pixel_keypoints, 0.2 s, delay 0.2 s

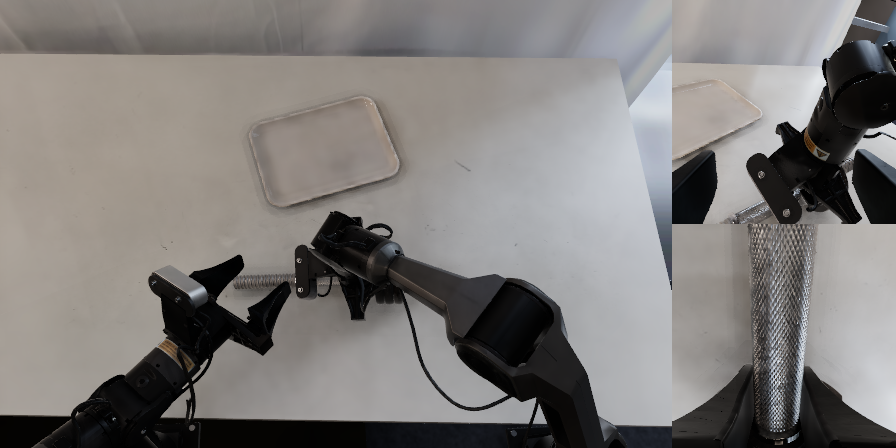R 47 91 928, 22 31 93, -1 -95 32, 25. L -104 73 731, 61 -59 52, 79 37 -50, 79. Camera 930, -1 -41 -91

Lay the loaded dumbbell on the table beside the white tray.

R514550511527582516526565507 L355676500450606498396558502
